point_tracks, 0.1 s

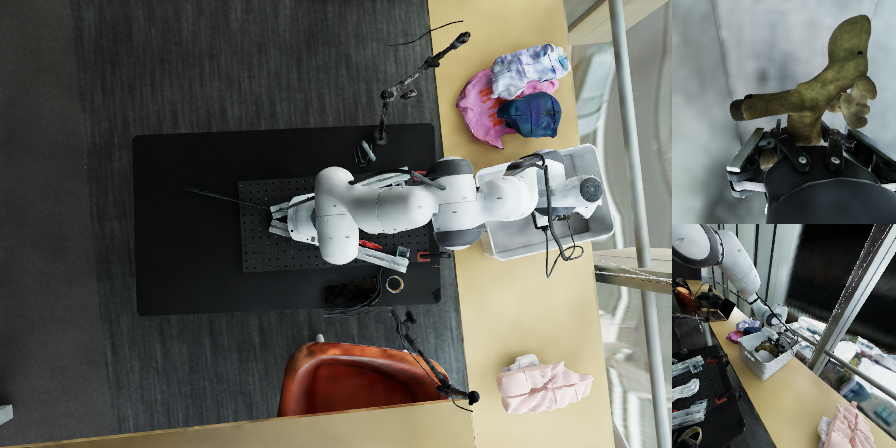R 674 -84 1947, -1 2 100, -22 -98 1, 67. Camera 2008, 1 -2 -100
0: (559.9, 195.7, 1.827)
1: (548.9, 211.1, 1.946)
2: (542.9, 184.8, 1.947)

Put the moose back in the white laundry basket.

0: (558.0, 197.0, 1.856)
1: (546.0, 206.3, 1.976)
2: (542.7, 192.1, 1.976)
